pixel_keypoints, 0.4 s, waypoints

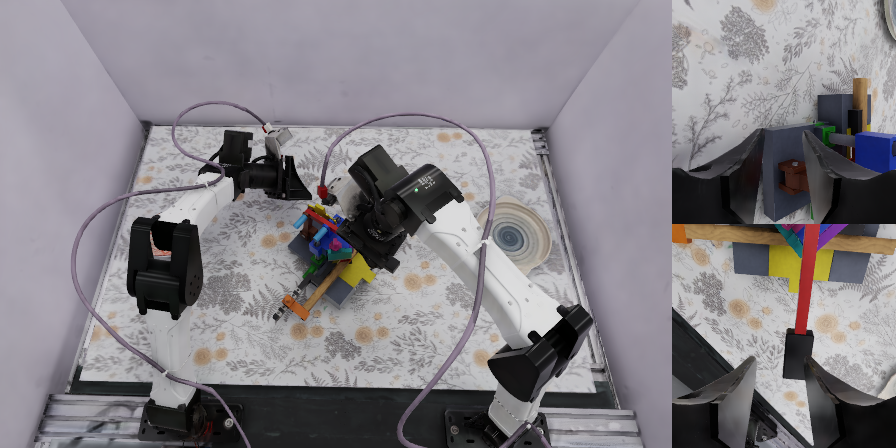R 73 54 746, -28 31 91, 57 -71 42, 38. L -78 -75 963, 81 -3 58, 58 13 -80, 32. Camera 909, 0 -46 -89

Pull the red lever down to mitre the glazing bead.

R579520492541554501557524493 L422452500475455497462453503
